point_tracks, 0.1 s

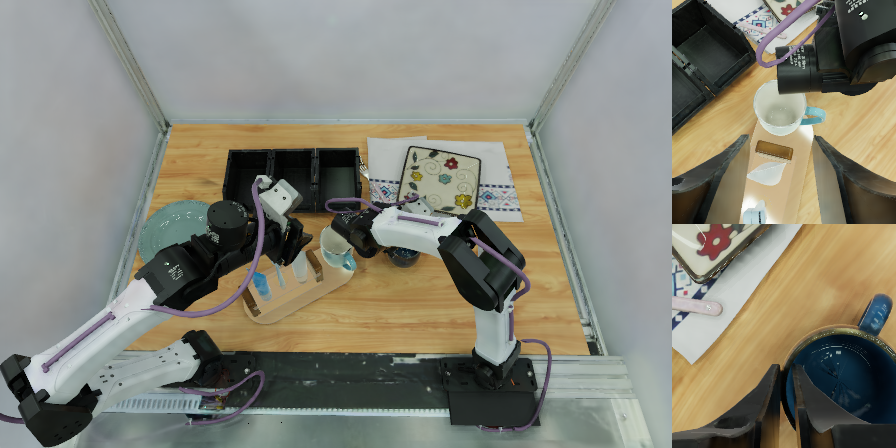R 155 23 1009, 58 -22 78, 62 74 -25, 7. L -68 9 766, 68 -38 63, 69 62 -37, 44. Camera 952, -1 -50 -86
0: (373.6, 246.3, 0.915)
1: (394.7, 229.3, 1.012)
2: (401.9, 237.4, 1.006)
10: (247.9, 256.0, 0.690)
11: (311.2, 239.7, 0.754)
12: (288.7, 218.3, 0.778)

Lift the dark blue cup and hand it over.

0: (381.8, 244.2, 0.869)
1: (400.5, 225.5, 0.968)
2: (405.9, 232.0, 0.965)
10: (247.9, 256.0, 0.690)
11: (311.4, 239.8, 0.754)
12: (288.6, 218.2, 0.778)
